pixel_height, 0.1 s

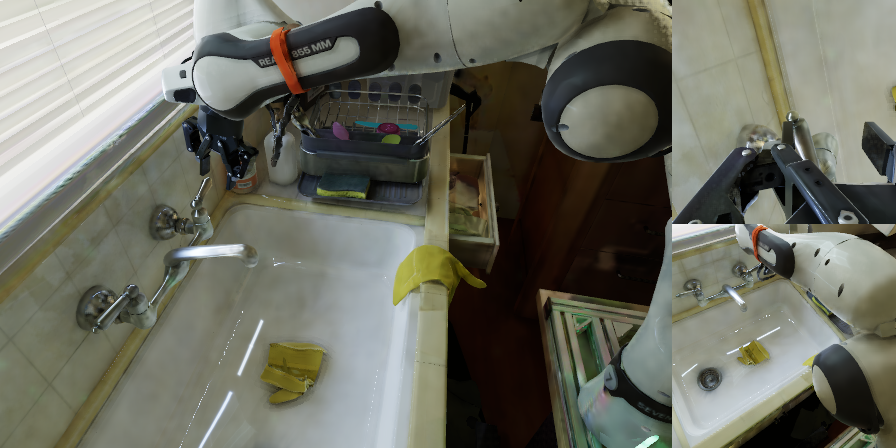R -218 444 644, -24 97 8, 87 25 -43, 55. Camera 828, 0 66 75, 100 0 0

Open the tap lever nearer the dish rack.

R211194349497501501499
